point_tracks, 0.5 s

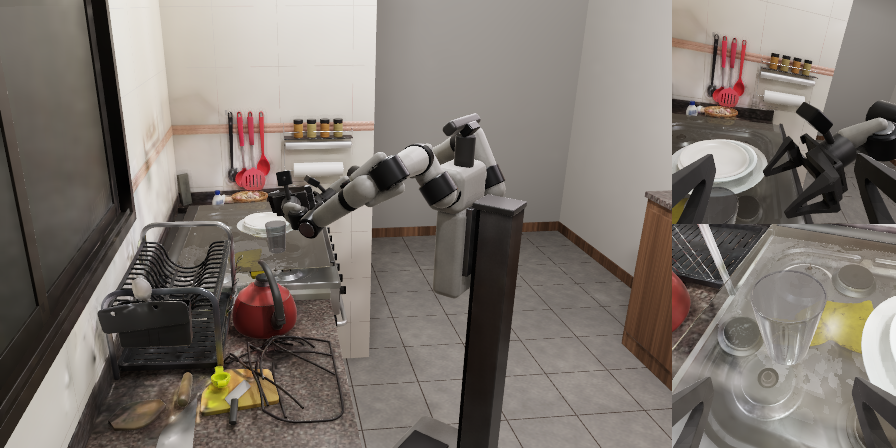R -112 -26 2076, -79 60 -16, -40 -30 87, 88. L -134 -102 1885, -1 -49 87, 98 -18 -8, 87. Base. Camera 870, 0 -94 -34
0: (330.9, 195.8, 2.095)
1: (309.1, 221.0, 2.029)
2: (297.9, 212.0, 2.123)
10: (290.8, 209.1, 1.780)
11: (309.6, 188.1, 1.880)
12: (276.1, 194.3, 1.889)
base: (0.000, 0.000, 0.000)

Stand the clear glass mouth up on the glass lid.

0: (330.8, 195.2, 2.095)
1: (309.0, 220.4, 2.028)
2: (297.6, 211.3, 2.123)
10: (290.8, 209.2, 1.780)
11: (309.8, 188.1, 1.880)
12: (276.0, 194.4, 1.889)
